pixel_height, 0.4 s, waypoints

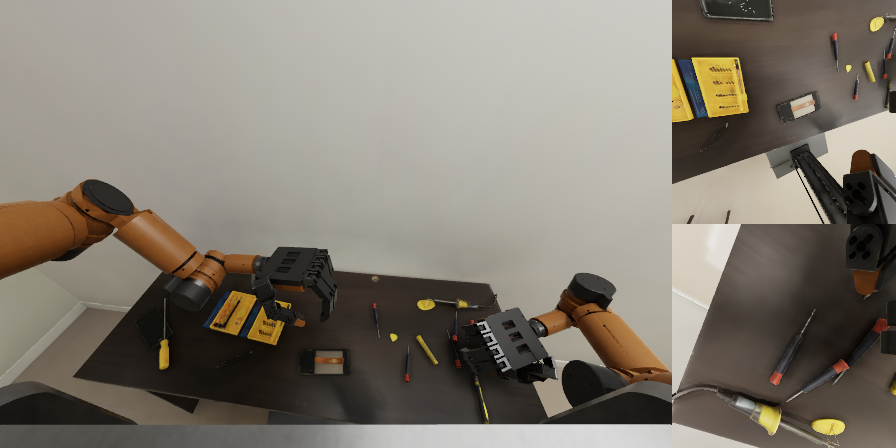R 419 761 235, -14 99 5, 94 14 -31, 32, tips -96 -77 146, -90 -108 148, -67 -125 146, -37 -90 44, -19 -109 35. L -57 546 275, 19 86 -47, 93 0 37, 43, tips -95 76 147, -99 119 151, -75 137 150, -37 91 43, -19 109 35. Base. Camera 804, 0 66 75, 100 0 0

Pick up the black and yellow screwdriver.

R480392038501488500504t500500500i496495502m496494501r500500500l500500500 L314317258500500500499t500500500i501499500m500499500r500500500l500500499
